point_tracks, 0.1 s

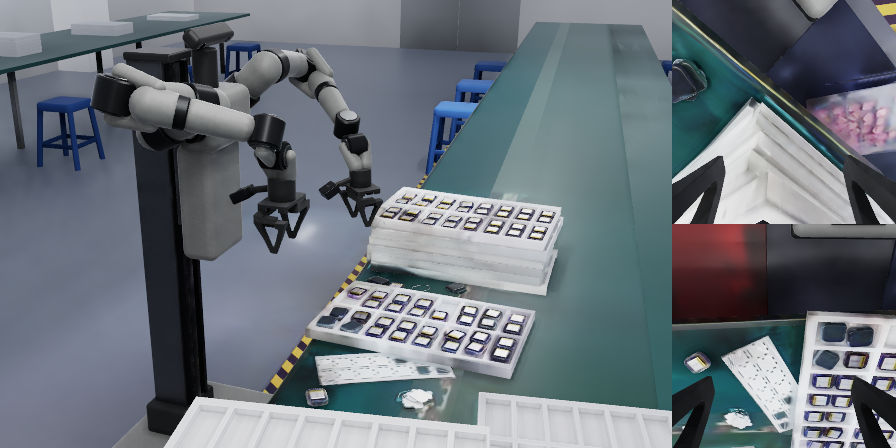R -108 34 1628, 0 94 33, 35 -31 88, 89. L 65 -16 2064, 2 93 36, -43 -31 84, 75. Camera 828, 0 -94 -34
0: (281.7, 184.1, 1.588)
1: (272.0, 249.5, 1.580)
2: (293.6, 231.9, 1.676)
10: (360.3, 173.6, 2.021)
11: (352.6, 212.3, 2.104)
12: (369.5, 223.6, 2.023)

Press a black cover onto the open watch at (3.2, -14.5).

10: (359.6, 177.6, 1.994)
11: (355.3, 217.9, 2.068)
12: (364.7, 227.1, 2.004)
